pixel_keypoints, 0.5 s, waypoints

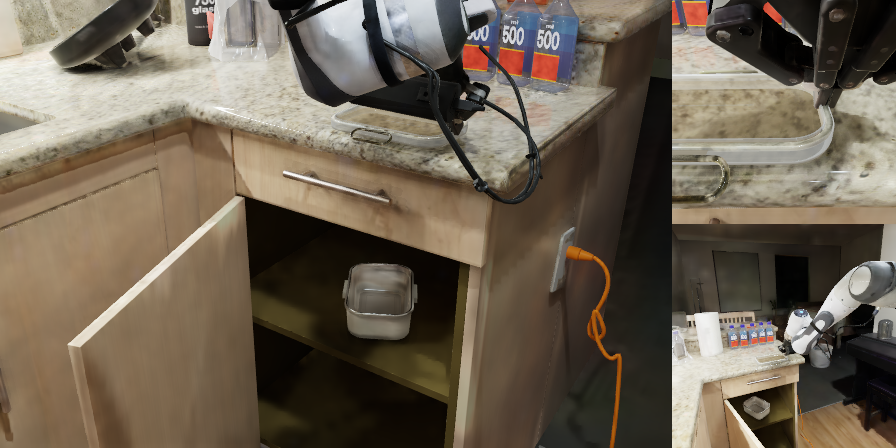R 164 -138 977, 35 49 79, 82 25 -52, 3. Camera 328, 0 -90 -43

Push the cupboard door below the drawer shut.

R597265499605347504632356494
